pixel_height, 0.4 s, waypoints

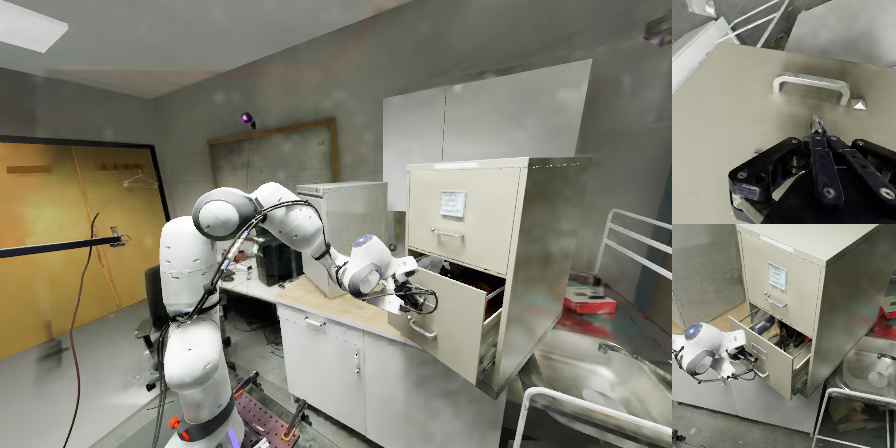R 263 476 676, 57 81 15, -53 22 82, 0. Camera 756, -1 23 97, 100 5 0

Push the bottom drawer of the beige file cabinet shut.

R437299283502498500501
